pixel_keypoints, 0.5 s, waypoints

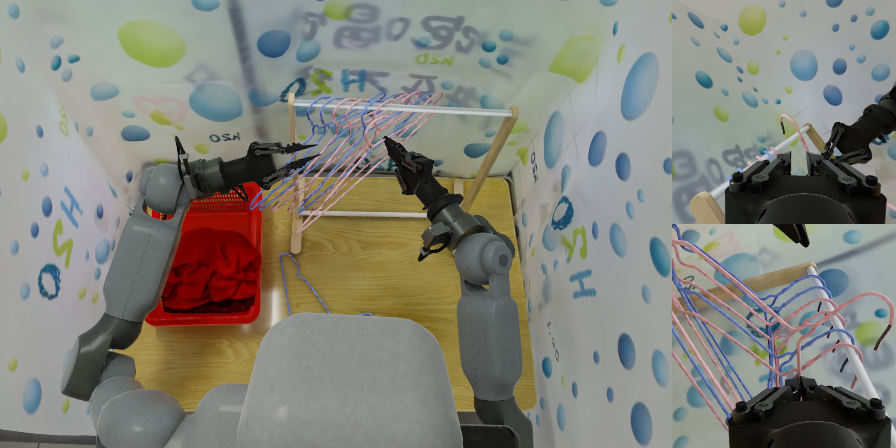R 102 -168 1125, -55 -76 36, 24 -56 -79, 4. L -42 -136 1052, 96 -26 -6, 27 94 21, 19. Camera 1352, 0 -38 -93

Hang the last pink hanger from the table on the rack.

R586429505550369503552360507 L417416499481408499475374498
